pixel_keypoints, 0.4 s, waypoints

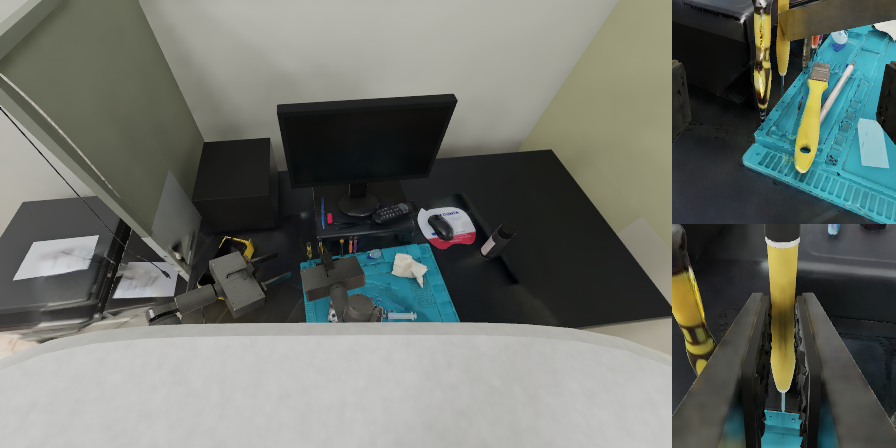R -44 81 914, -26 -52 81, 96 -24 15, 8. L -164 121 853, 78 -27 57, 58 67 -46, 69. Base. Camera 909, 0 -56 -83

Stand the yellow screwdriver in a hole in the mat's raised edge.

R496574504484537503490535502 L405585500453581498436543502 B500500500
